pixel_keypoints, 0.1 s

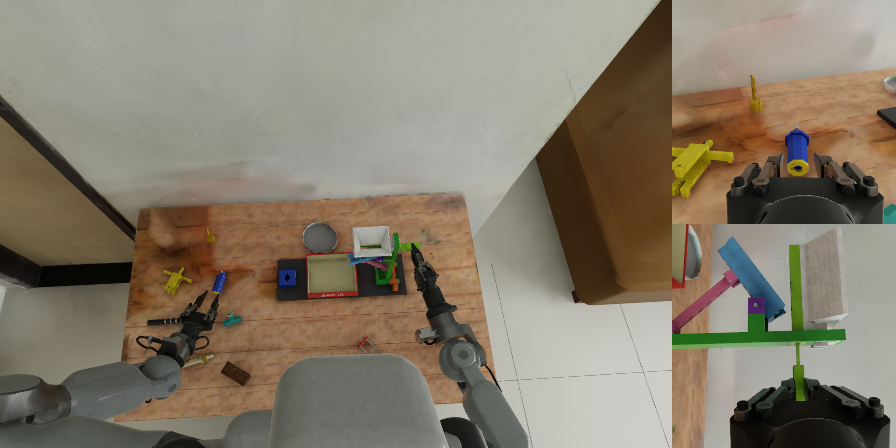R 205 63 1143, -28 -85 44, -1 -45 -89, 12. L -366 209 1266, 20 -60 78, 98 20 -10, 37. Camera 1272, 0 -44 -90

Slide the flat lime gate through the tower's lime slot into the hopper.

R591597500574538495575534504 L359653500385609500369603500
